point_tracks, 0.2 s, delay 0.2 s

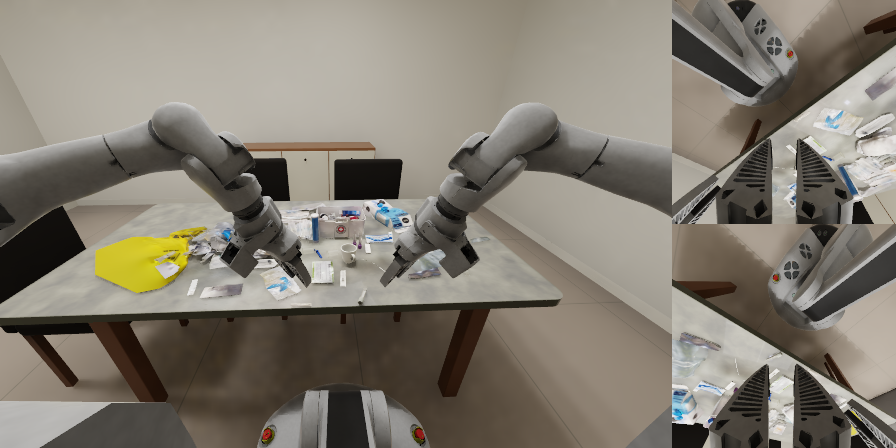R 139 131 612, -27 65 70, -76 30 -57, 44. L -91 131 611, 27 66 70, -77 -30 57, 44. Base. Camera 574, 0 -89 -46
0: (416.6, 248.4, 0.527)
1: (400.1, 271.4, 0.630)
2: (383.7, 282.2, 0.593)
10: (278.4, 248.4, 0.526)
11: (290.7, 271.6, 0.629)
12: (308.4, 282.4, 0.593)
base: (0.000, 0.000, 0.000)

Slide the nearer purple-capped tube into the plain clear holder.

0: (416.5, 248.4, 0.527)
1: (400.2, 271.4, 0.630)
2: (383.5, 282.4, 0.593)
10: (278.4, 248.5, 0.526)
11: (290.5, 271.6, 0.629)
12: (308.5, 282.6, 0.592)
base: (0.019, -0.002, 0.000)
